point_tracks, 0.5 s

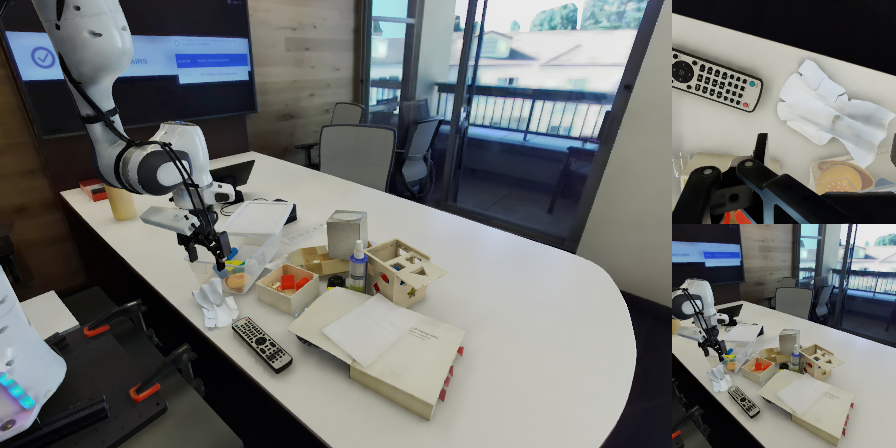R -319 104 865, 0 90 43, -89 -19 40, 88. Camera 645, -1 -90 -43
0: (199.4, 222.0, 0.813)
1: (224.3, 270.9, 0.843)
2: (192.0, 260.7, 0.887)

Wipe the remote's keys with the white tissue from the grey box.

0: (200.1, 222.4, 0.815)
1: (225.2, 271.2, 0.845)
2: (192.8, 261.0, 0.888)
